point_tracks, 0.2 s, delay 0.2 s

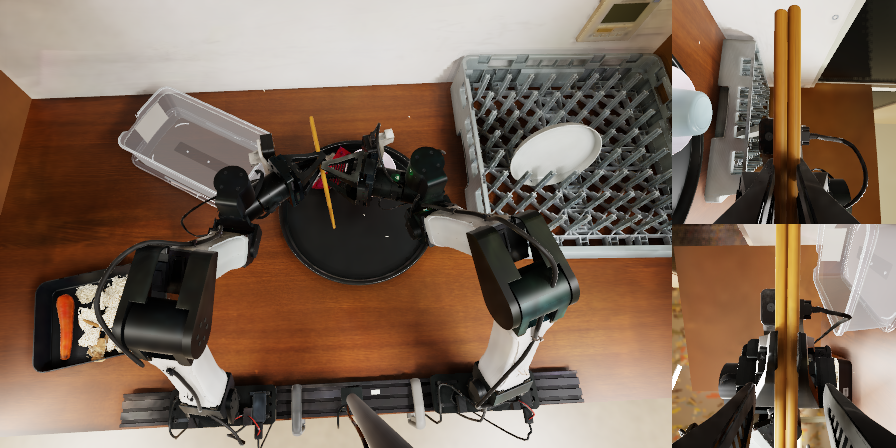R -14 -97 782, -98 -19 9, 1 38 92, 44. L -33 -123 791, 80 -55 24, 0 -40 -92, 14. Camera 897, 0 -36 -93
0: (391.2, 184.4, 0.771)
1: (328.1, 164.0, 0.752)
2: (328.9, 180.8, 0.812)
10: (266.4, 193.4, 0.763)
11: (318.6, 155.0, 0.776)
12: (319.4, 164.5, 0.807)

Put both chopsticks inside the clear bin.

0: (404.2, 182.3, 0.767)
1: (341.0, 161.8, 0.748)
2: (340.9, 178.6, 0.808)
10: (251.8, 197.6, 0.756)
11: (304.4, 160.2, 0.776)
12: (305.1, 165.8, 0.795)
